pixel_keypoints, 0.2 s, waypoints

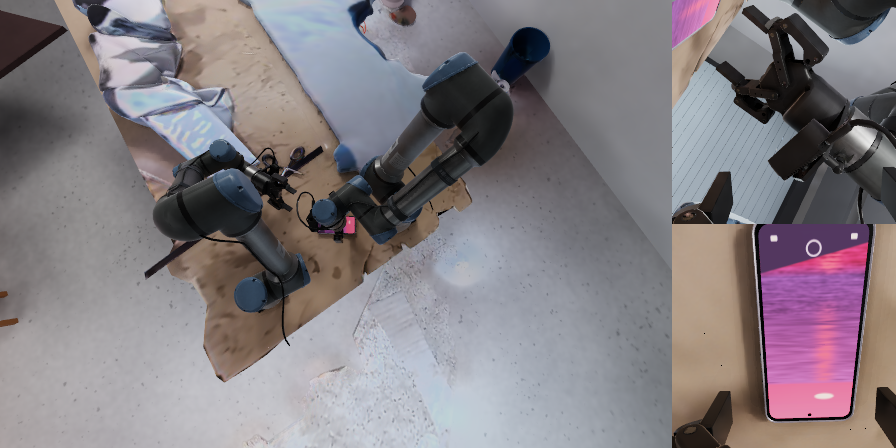R 25 7 1117, 19 14 97, 2 -99 14, 88. L -158 -82 1021, 84 52 -14, 27 -63 -73, 88. Camera 1163, 0 -15 -99

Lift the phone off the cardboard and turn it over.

R501497502507522502506483501 L432443500460452500456481500
